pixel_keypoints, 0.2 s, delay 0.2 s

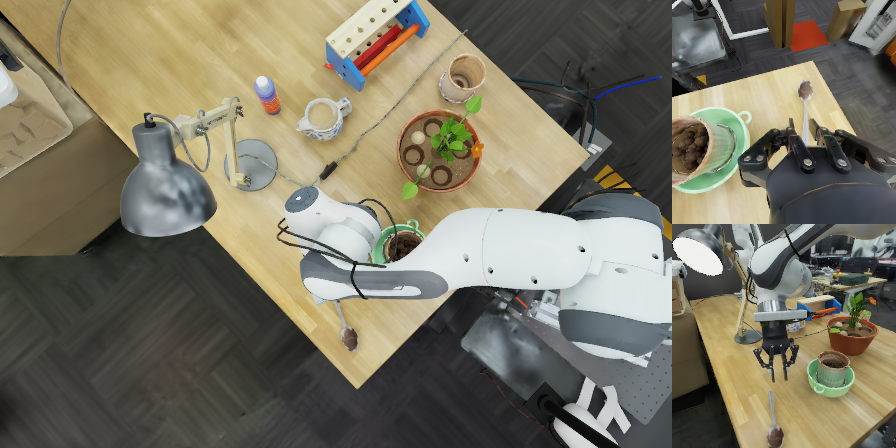R 19 174 948, 24 64 73, -92 40 -5, 33. Camera 1051, 0 -9 -100

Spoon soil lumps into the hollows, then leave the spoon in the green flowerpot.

R489568534509604527493614529
